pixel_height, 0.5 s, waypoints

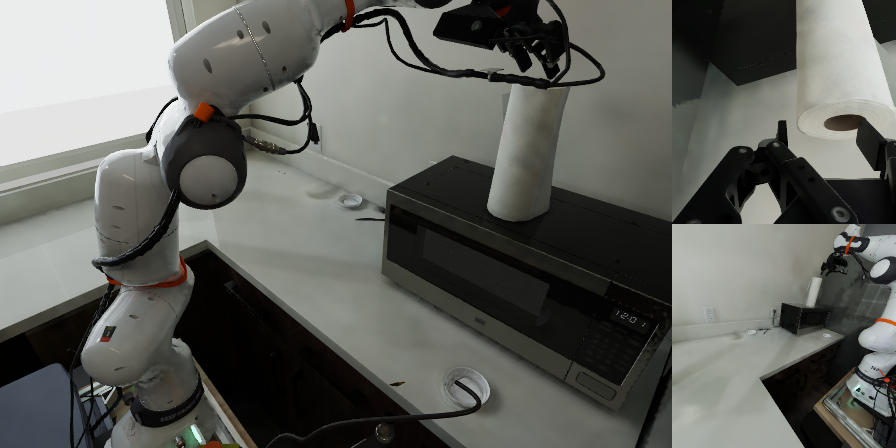R 350 133 715, 63 75 20, -33 2 94, 59. Camera 751, 0 53 85, 100 0 0

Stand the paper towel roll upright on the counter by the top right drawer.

R553081595501500500499
